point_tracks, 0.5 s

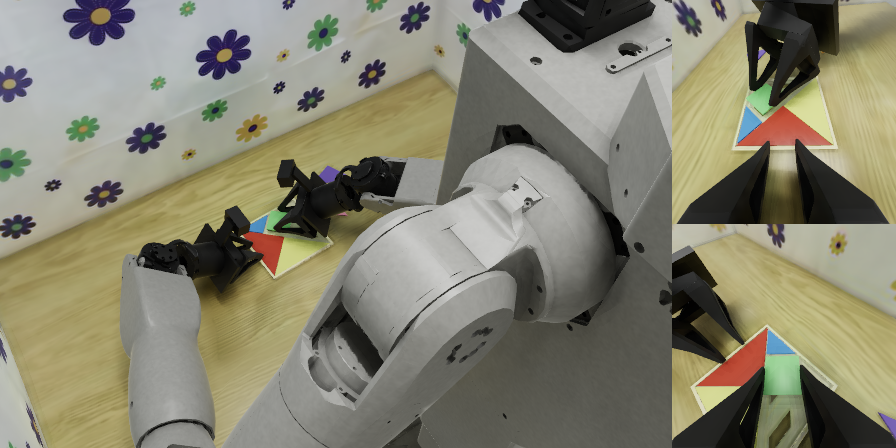R -98 -11 1289, -79 28 55, 15 -77 62, 41. L -149 49 1257, 64 -10 76, 59 70 -40, 30. Camera 1068, 0 -58 -81
0: (334.3, 198.4, 1.223)
1: (279.1, 231.2, 1.270)
2: (285.7, 205.5, 1.308)
10: (199.0, 260.9, 1.165)
11: (259.7, 262.0, 1.247)
12: (244.6, 241.7, 1.267)

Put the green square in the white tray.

0: (335.5, 200.0, 1.230)
1: (280.0, 235.4, 1.273)
2: (288.3, 204.6, 1.319)
10: (199.4, 262.2, 1.166)
11: (260.1, 263.4, 1.247)
12: (244.7, 243.1, 1.268)
